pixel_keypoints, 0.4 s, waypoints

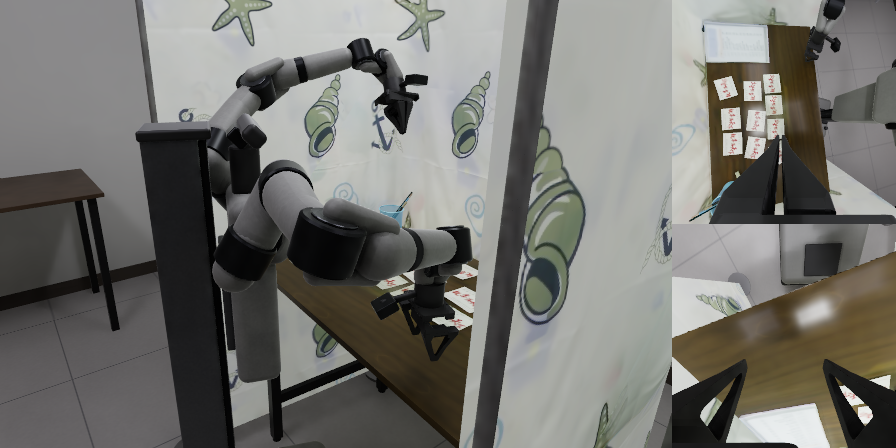R 175 232 929, -1 95 33, -23 -32 92, 89. L 170 -242 1210, 14 96 -23, -88 2 -47, 3. Base. Camera 616, 0 -94 -34

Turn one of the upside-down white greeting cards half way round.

R593594500600700500578654500 L558296500563359502569360499 B520501488
